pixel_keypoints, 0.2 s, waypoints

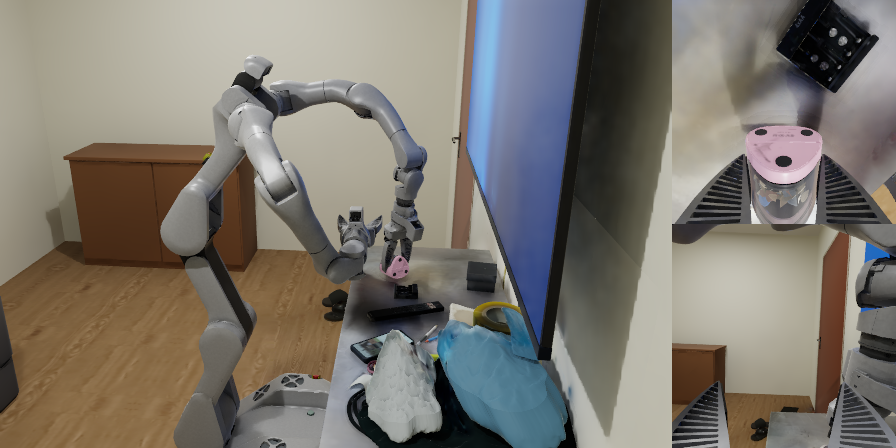R 78 -17 1902, 10 -34 93, 99 1 -11, 119. L 202 142 2055, -9 87 48, -86 18 -48, 75. Base. Camera 887, 0 -94 -34

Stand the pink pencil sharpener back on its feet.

R522512500502492500548492500 L563519499547567502568559499 B500500500
